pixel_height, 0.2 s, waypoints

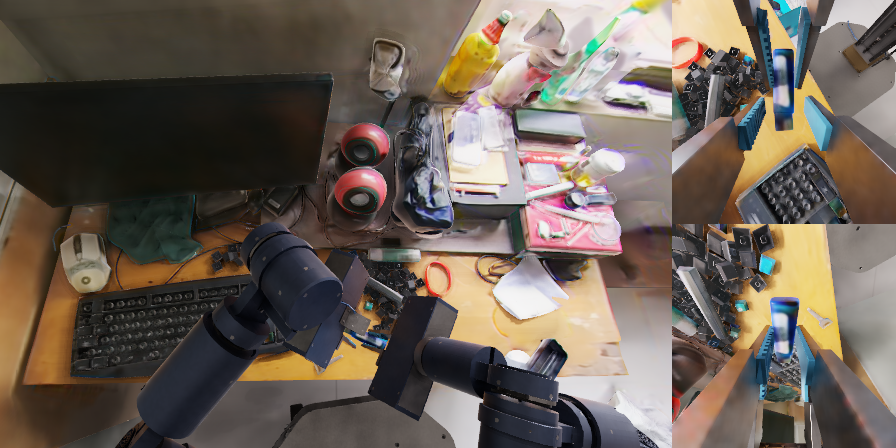R 143 650 20, -29 94 16, -45 1 -89, 19. L 114 652 34, 47 85 -25, -45 -1 -89, 38. Camera 735, 11 93 34, 99 -12 0

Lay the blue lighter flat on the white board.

R372340086500500500481 L354331082500500500462
